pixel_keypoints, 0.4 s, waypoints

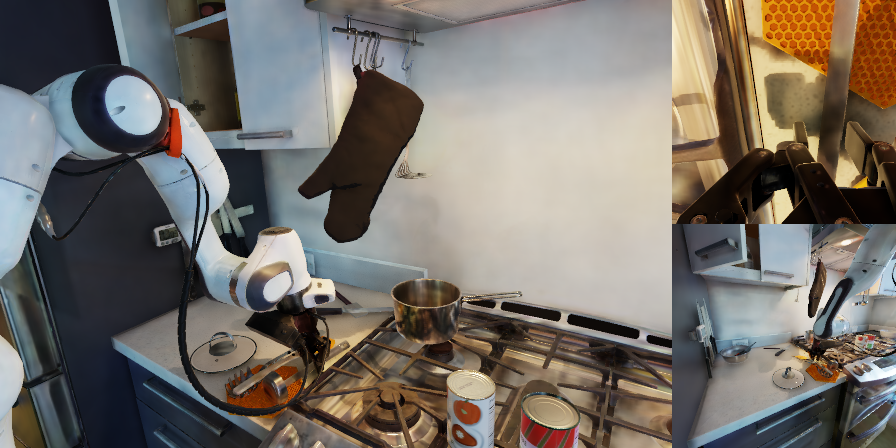R -52 326 939, 20 91 36, -74 -10 67, 35. Camera 568, -8 -96 -26

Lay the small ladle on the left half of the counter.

R466646500487716499469702504
